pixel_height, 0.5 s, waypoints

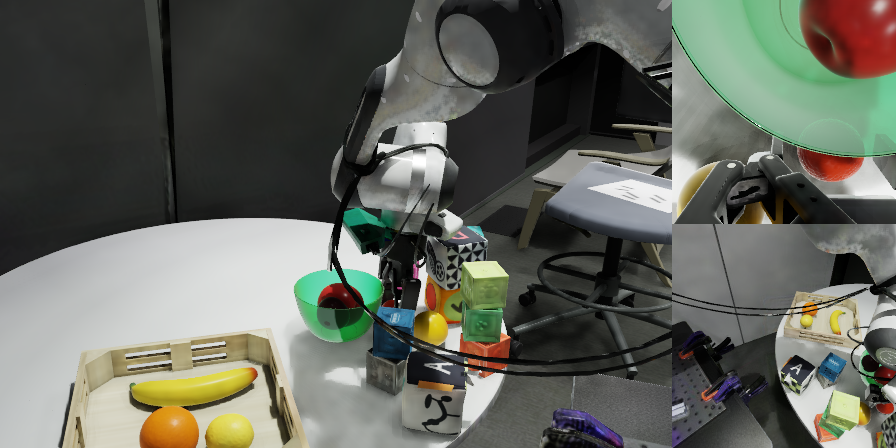R 98 551 1019, -11 99 0, -23 -3 97, 68. Camera 570, 0 35 94, 100 0 0

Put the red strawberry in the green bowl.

R392315019500499500437
